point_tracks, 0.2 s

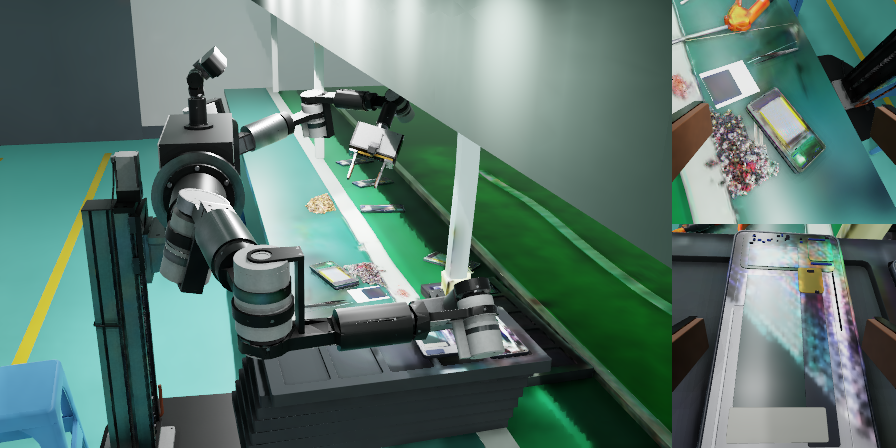R 187 201 1418, -9 34 93, 98 -12 14, 73. L 78 -128 2099, -33 88 -34, -94 -31 13, 74. Camera 878, 0 -94 -34
0: (446.9, 313.4, 1.306)
1: (409.2, 331.2, 1.411)
2: (455.7, 324.2, 1.424)
10: (376.2, 144.0, 2.140)
11: (347.5, 174.4, 2.106)
12: (378.6, 184.2, 2.093)

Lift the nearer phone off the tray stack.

0: (446.9, 314.5, 1.306)
1: (409.1, 332.1, 1.412)
2: (455.6, 325.2, 1.425)
10: (376.2, 144.0, 2.140)
11: (347.6, 174.4, 2.105)
12: (378.6, 184.2, 2.093)
